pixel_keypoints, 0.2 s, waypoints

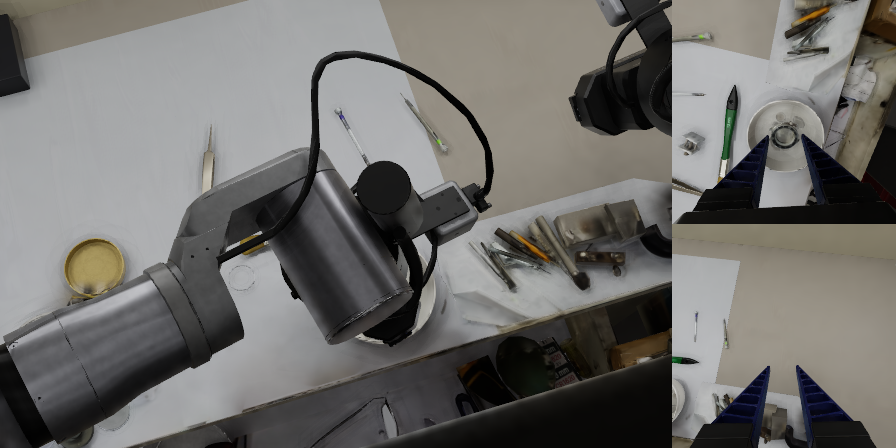R 247 -126 872, -21 -16 96, 91 -40 13, 39. L 41 64 881, 22 17 96, 52 82 -26, 49. Camera 884, 0 -30 -95

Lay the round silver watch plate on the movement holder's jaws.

R829305500729321500787282500 L519577501564647500523552502
